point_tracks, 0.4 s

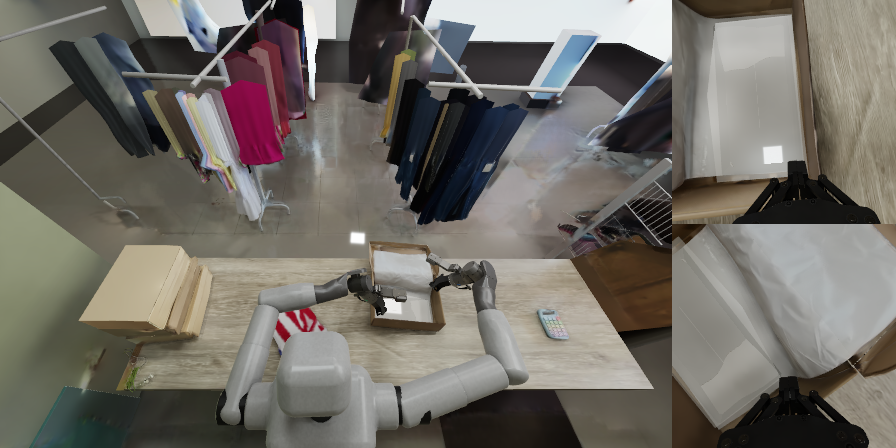R 438 278 1164, -32 37 87, 63 -60 49, 0. L 210 369 1087, 49 59 64, -10 77 -63, 0. Camera 1214, 1 -63 -78
0: (450.0, 280.0, 1.059)
1: (430.3, 286.2, 1.159)
2: (432.3, 283.0, 1.169)
10: (373.8, 298.7, 1.010)
11: (385.0, 312.2, 1.081)
12: (384.9, 307.7, 1.093)

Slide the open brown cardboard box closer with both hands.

0: (449.4, 281.5, 1.093)
1: (430.3, 287.5, 1.192)
2: (432.2, 284.4, 1.202)
10: (369.6, 303.8, 1.034)
11: (380.8, 316.6, 1.104)
12: (380.7, 312.0, 1.117)
